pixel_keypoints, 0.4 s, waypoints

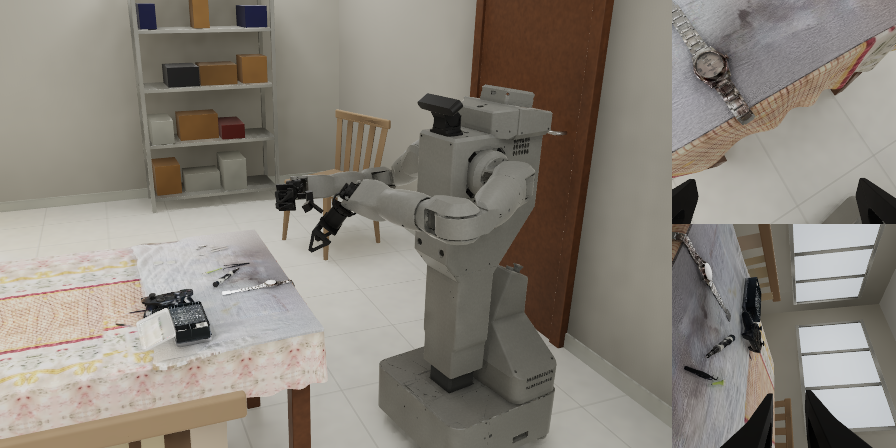R -201 -68 2274, -18 34 -92, -9 -94 -33, 19. L -66 61 2038, -57 72 40, 22 -33 92, 89. Base. Camera 879, 0 -94 -34

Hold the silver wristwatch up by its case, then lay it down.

R453457500445481501444462499 L501488500 B519492507
